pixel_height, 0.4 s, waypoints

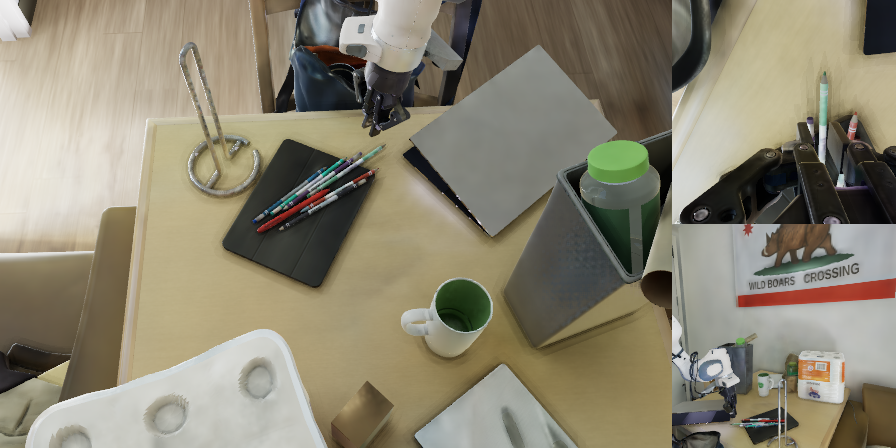R 63 893 659, -15 98 -10, 56 0 -83, 19. Camera 974, 0 89 46, 100 0 0

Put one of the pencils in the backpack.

R370141062500494500501
